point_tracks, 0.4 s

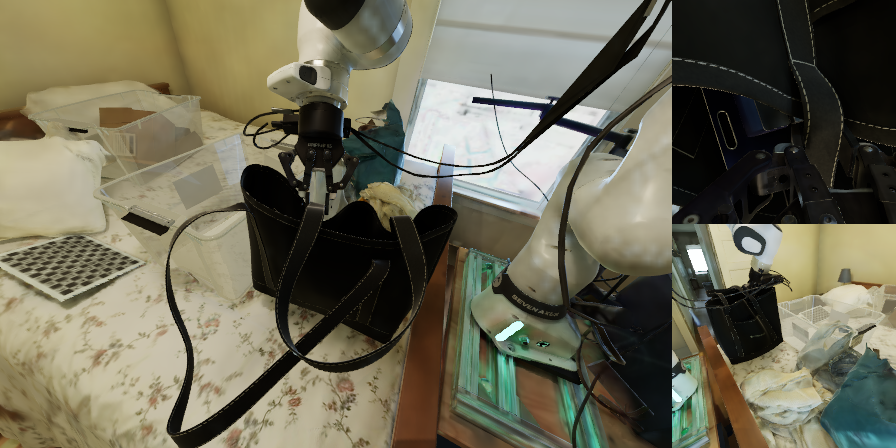R -33 -28 422, -6 100 7, 100 5 7, 29. Camera 603, 6 -78 -62
0: (320.6, 135.7, 0.413)
1: (302.7, 206.6, 0.420)
2: (331.2, 208.1, 0.423)

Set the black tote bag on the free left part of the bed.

0: (315.4, 165.8, 0.437)
1: (307.8, 232.9, 0.445)
2: (319.0, 233.2, 0.446)
